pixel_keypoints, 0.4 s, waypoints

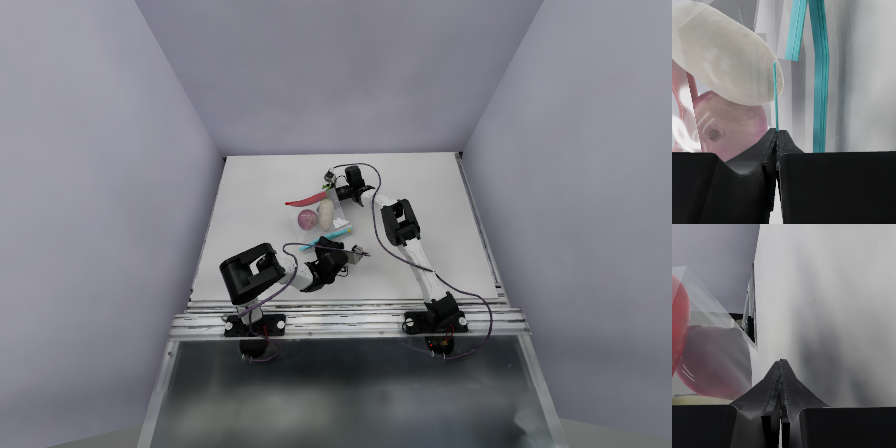R -70 -64 1087, -96 27 4, 11 26 96, 0. L -47 58 993, 10 -61 78, 18 78 59, 1. Camera 951, -2 -50 -87

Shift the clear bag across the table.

R511465500483476500484478500 L484557500489524497489522504
